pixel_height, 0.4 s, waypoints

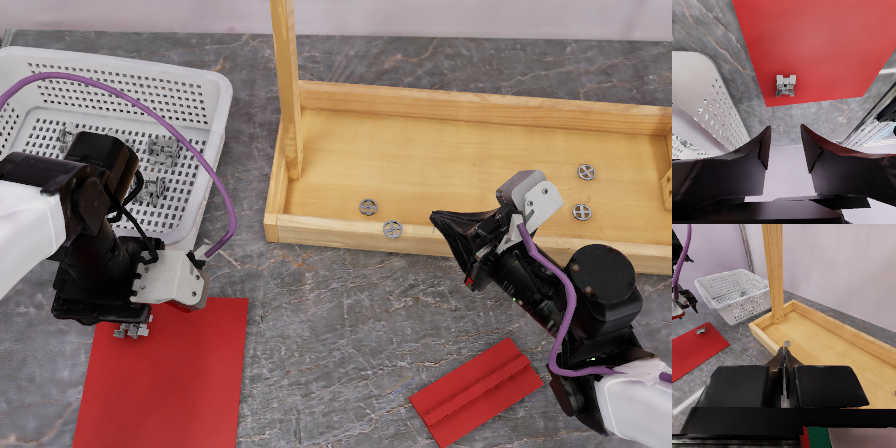R 117 681 373, -65 1 76, 76 0 65, 0. L -282 762 308, 2 100 -3, -7 -3 -100, 45. Camera 841, 0 88 47, 100 0 0

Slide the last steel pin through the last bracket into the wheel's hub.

R442218160500500500499 L108309057498509465501
